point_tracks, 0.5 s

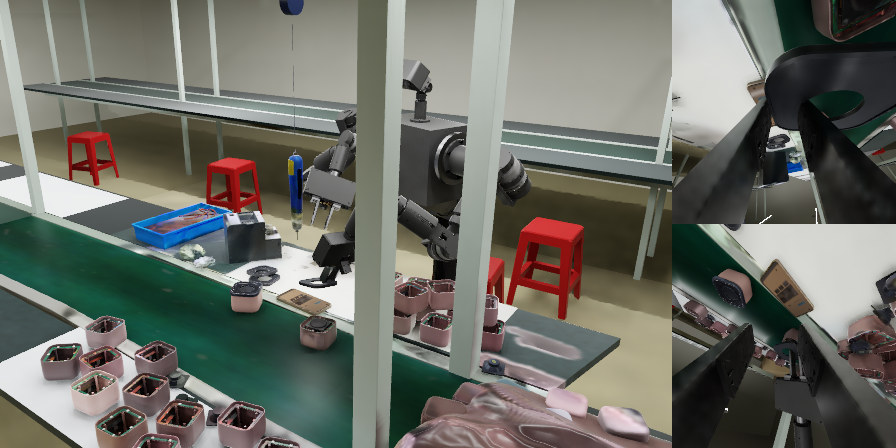R -52 -3 1854, -28 92 -27, 94 32 12, 36. L -23 152 1675, -38 74 56, -77 8 -63, 21. Camera 853, 0 -94 -34
0: (330.3, 188.4, 1.887)
1: (311.2, 220.1, 1.851)
2: (327.9, 225.8, 1.858)
10: (344.0, 247.0, 1.609)
11: (322.1, 278.5, 1.662)
12: (333.4, 276.5, 1.688)

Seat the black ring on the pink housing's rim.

10: (344.5, 254.8, 1.579)
11: (323.6, 285.1, 1.640)
12: (329.8, 282.9, 1.657)
